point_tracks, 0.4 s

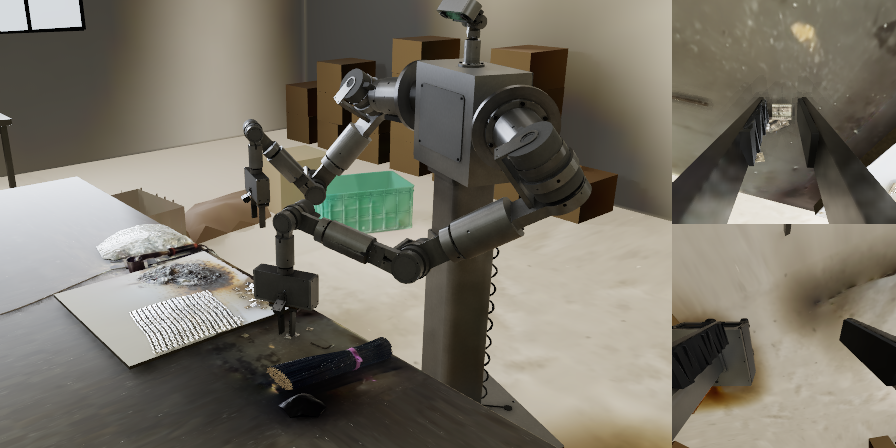R -267 -17 2401, 0 94 35, -36 -33 87, 96. L -127 275 1814, 0 94 35, -91 -15 39, 24. Camera 877, 0 -94 -34
0: (257.0, 185.7, 2.359)
1: (263.0, 224.5, 2.351)
2: (254.1, 213.8, 2.452)
10: (285.9, 288.1, 1.772)
11: (279.6, 328.1, 1.822)
12: (294.5, 331.6, 1.805)

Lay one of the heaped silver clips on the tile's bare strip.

10: (286.4, 291.8, 1.775)
11: (280.1, 331.7, 1.826)
12: (294.9, 335.2, 1.808)
